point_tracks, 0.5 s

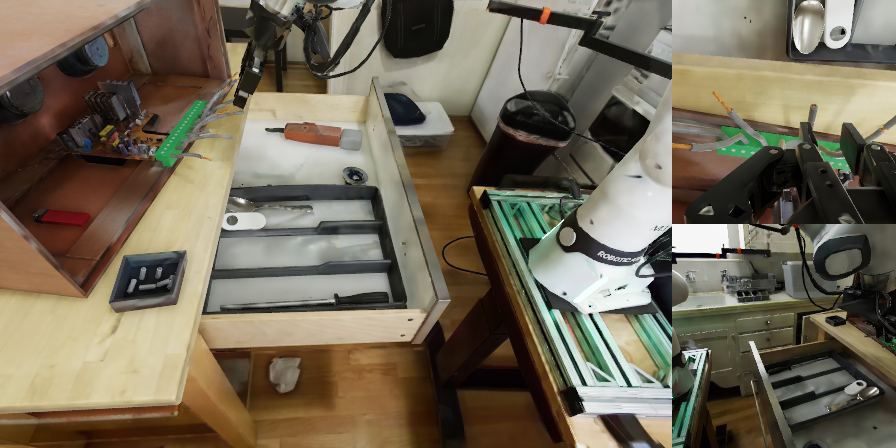R -180 -239 613, -50 63 59, 14 73 -66, 27. Camera 414, 6 -67 -74
0: (264.1, 34.8, 0.542)
1: (241.4, 91.3, 0.629)
2: (240.0, 103.0, 0.598)

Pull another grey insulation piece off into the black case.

0: (265.0, 57.3, 0.571)
1: (242.1, 107.1, 0.658)
2: (241.0, 119.6, 0.628)
